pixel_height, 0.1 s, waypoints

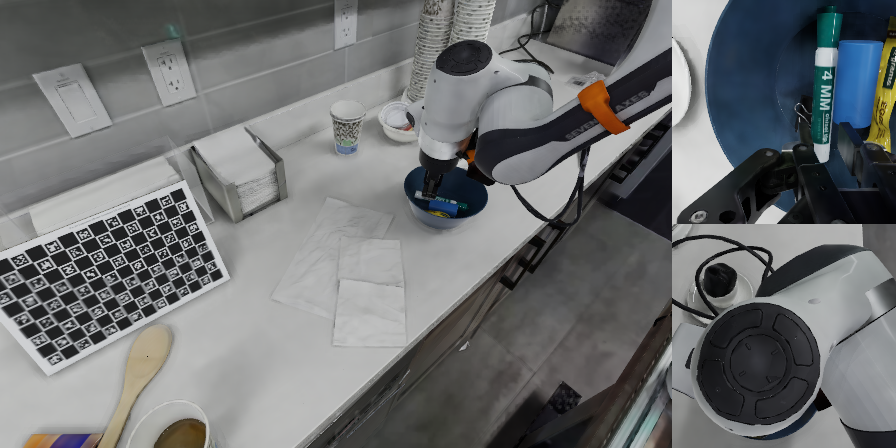R 216 527 581, 12 95 28, -32 30 -90, 26. Camera 576, 1 74 67, 100 -1 0

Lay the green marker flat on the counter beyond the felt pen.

R425196026499500502501
